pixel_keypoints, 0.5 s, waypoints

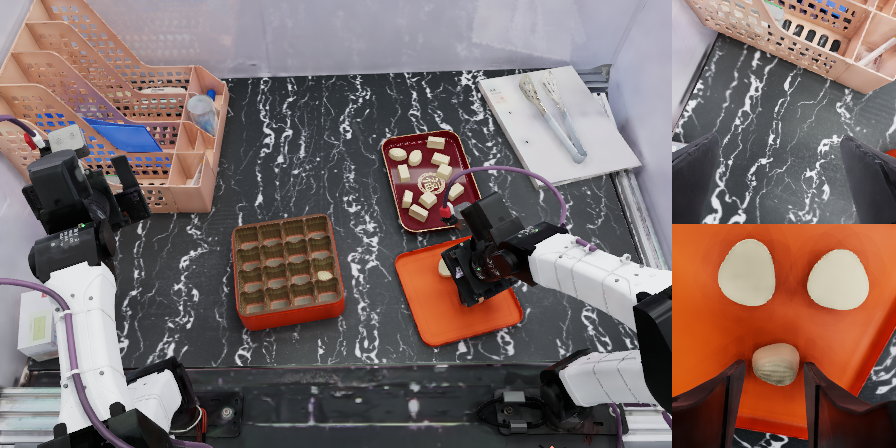R 245 118 990, -14 21 97, 89 -40 22, 45. L -367 -24 874, -32 -35 88, 92 -35 19, 91. Camera 929, -3 -53 -85

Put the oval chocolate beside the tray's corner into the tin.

R673560456619569459646543461 L263520500303458500230497499
